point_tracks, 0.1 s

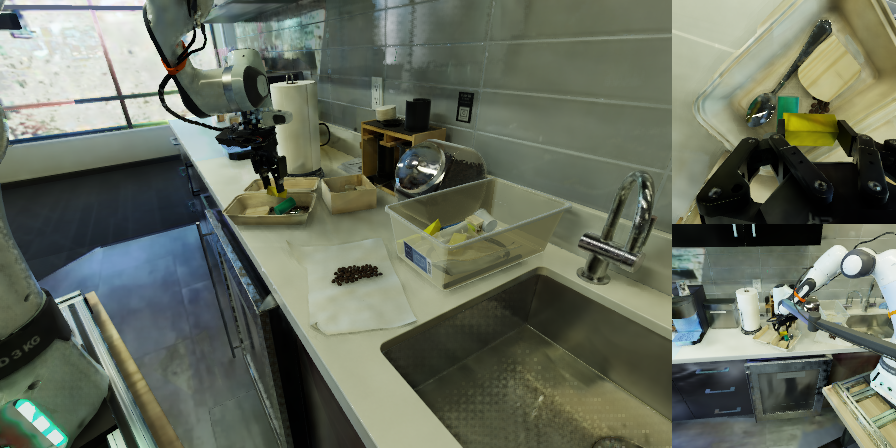R -174 -101 955, 13 89 44, -70 -23 68, 59. Camera 418, -5 -89 -46
0: (264.3, 145.4, 0.903)
1: (282.3, 190.1, 0.928)
2: (266.0, 185.6, 0.982)

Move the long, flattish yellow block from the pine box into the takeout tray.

0: (254.1, 145.1, 0.886)
1: (267.9, 189.6, 0.926)
2: (260.4, 187.1, 0.953)
